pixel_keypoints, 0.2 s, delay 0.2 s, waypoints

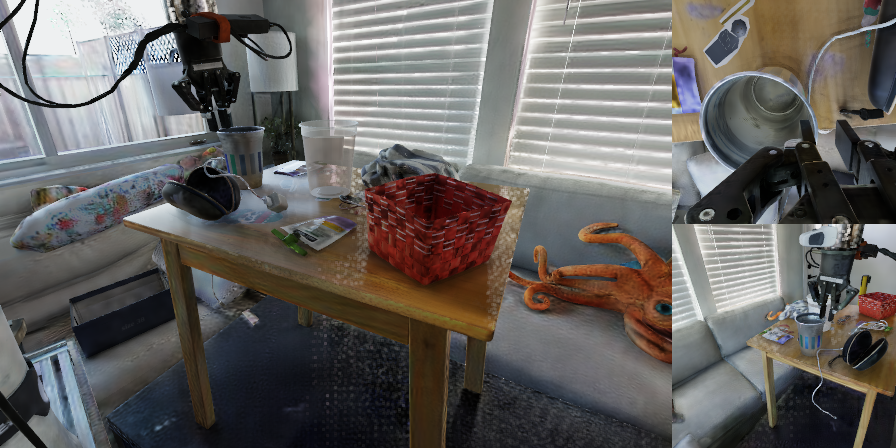R -229 -197 689, 10 88 47, -60 43 -67, 24. Camera 226, -2 -92 -39

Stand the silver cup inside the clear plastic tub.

R372267522398359524378369519
